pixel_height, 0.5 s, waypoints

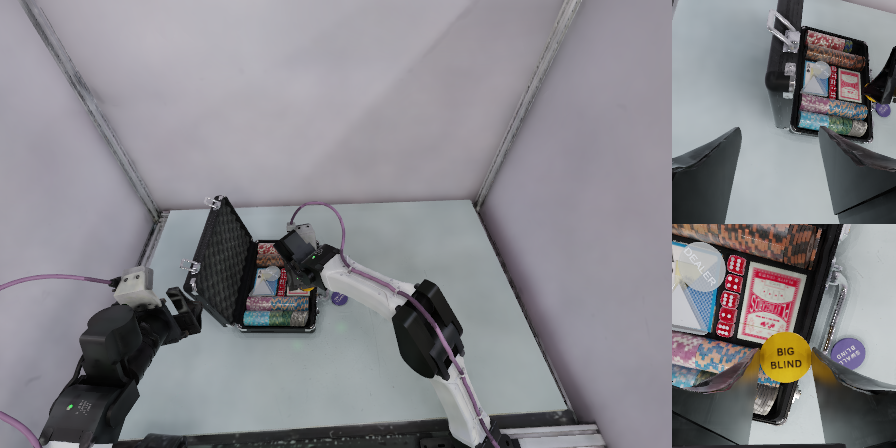R -78 775 478, -16 79 59, 97 1 25, 47. L -313 623 315, -3 39 92, 97 -21 12, 69. Camera 869, 0 75 66, 100 0 0

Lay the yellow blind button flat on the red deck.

R295279072504499500489 L178311242499515501501
